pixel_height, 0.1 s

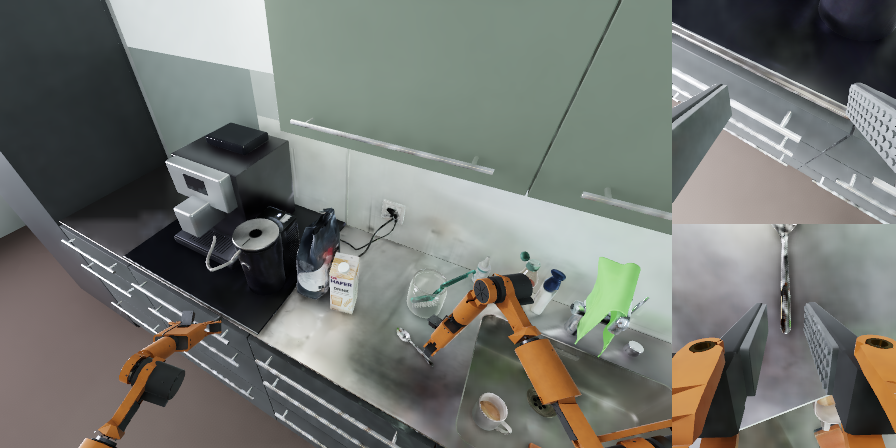R 262 845 434, -10 99 13, 79 0 61, 25. L -376 815 507, 1 68 74, 100 -2 0, 73. Base. Camera 1098, 0 66 75, 100 0 0

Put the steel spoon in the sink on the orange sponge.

R430349251500501500502 B500500500
